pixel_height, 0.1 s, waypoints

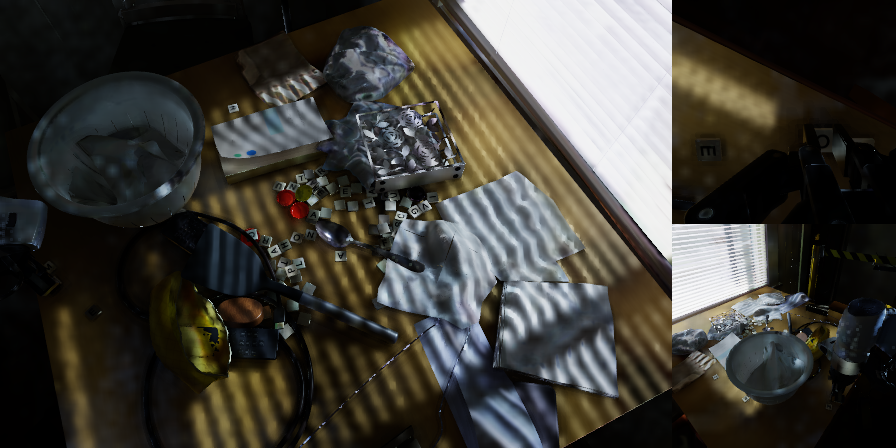R -480 750 289, -1 100 -1, -78 0 62, 18. Camera 768, -3 89 46, 100 3 0

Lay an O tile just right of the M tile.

R051277019501502499483
